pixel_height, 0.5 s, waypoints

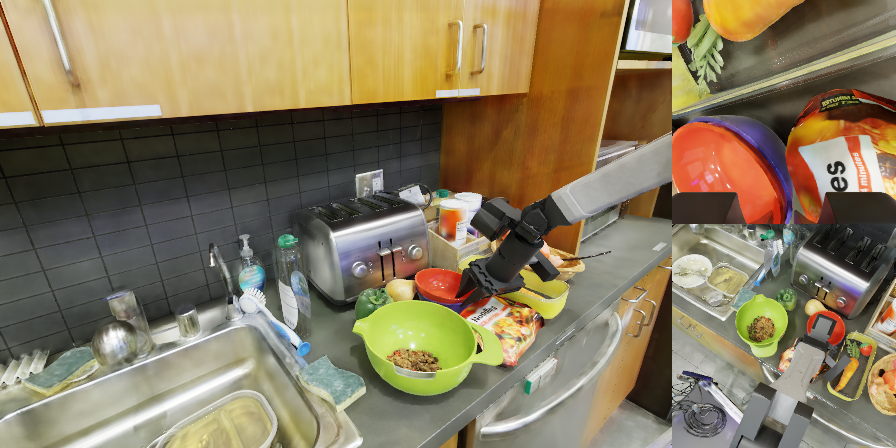R 245 410 604, -22 89 40, 25 45 -86, 17. Camera 469, -2 34 94, 100 7 0

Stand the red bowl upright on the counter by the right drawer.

R463300058500500500495
